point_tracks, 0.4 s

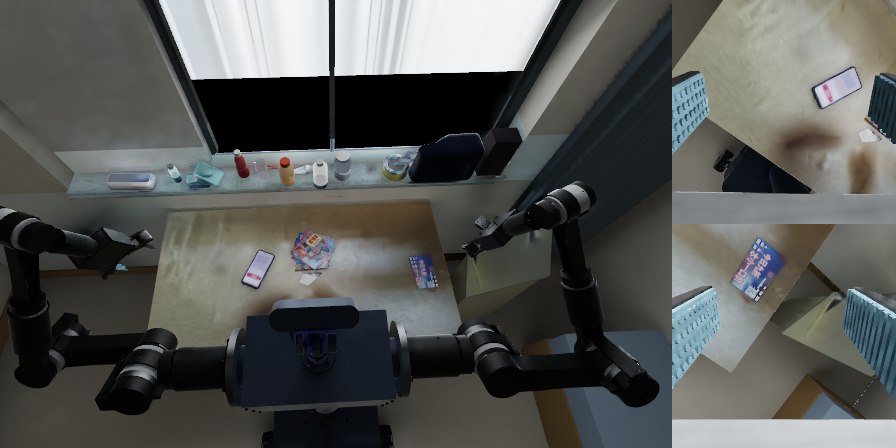R 407 46 1057, -2 18 98, 74 -66 14, 67. L -540 90 993, -1 19 98, 73 -67 14, 84. Camera 1413, 1 -49 -87
0: (493.9, 233.2, 0.939)
1: (465.3, 249.6, 1.051)
2: (485.6, 229.9, 1.063)
10: (112.8, 252.0, 0.876)
11: (154.2, 244.1, 1.000)
12: (123.4, 270.0, 0.986)

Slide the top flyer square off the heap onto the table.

0: (453.5, 231.1, 1.017)
1: (429.2, 248.1, 1.126)
2: (448.5, 228.9, 1.143)
10: (113.2, 252.7, 0.877)
11: (154.4, 244.8, 1.002)
12: (123.7, 270.6, 0.988)
